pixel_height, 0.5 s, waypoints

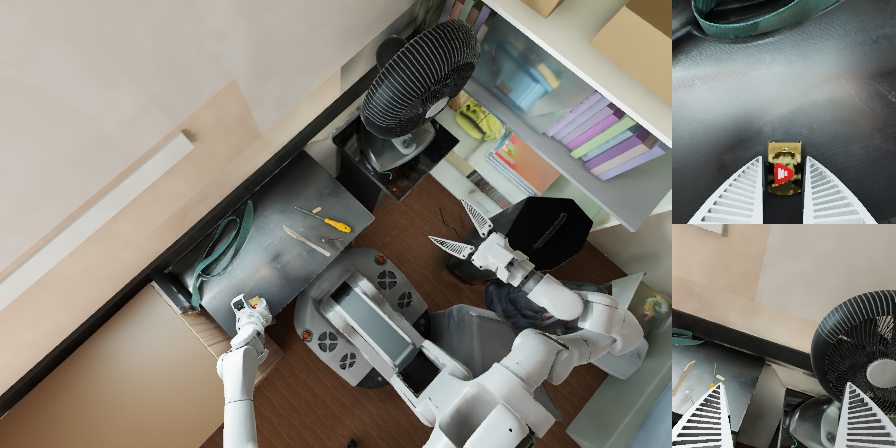R 303 953 218, -66 33 68, 61 -30 74, 119. L -286 1279 -16, -17 94 30, 87 0 50, 40. Camera 1300, 0 98 21, 100 0 0

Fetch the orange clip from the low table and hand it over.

R447220346500500500499 L255306036500500500501
